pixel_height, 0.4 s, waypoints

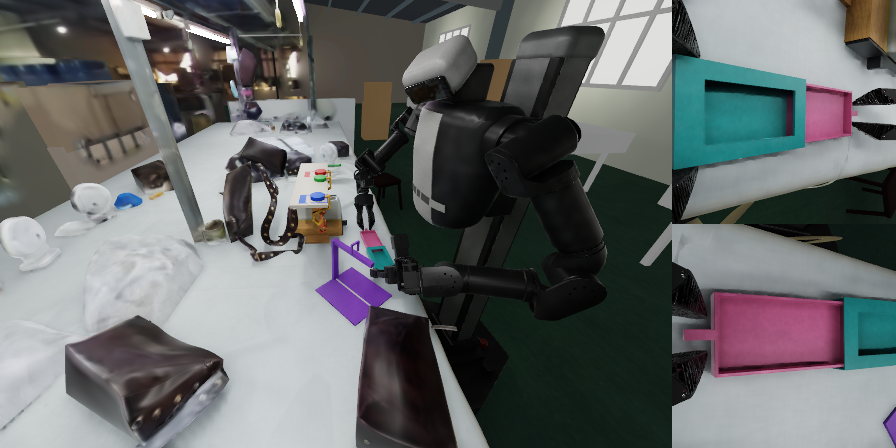R 140 644 1017, 8 82 -57, -99 0 -14, 25. L 182 653 740, -12 57 81, 99 0 15, 79. Camera 662, 0 52 86, 100 1 0

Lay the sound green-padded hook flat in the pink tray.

R367229018501500500505 L385270009501500501491
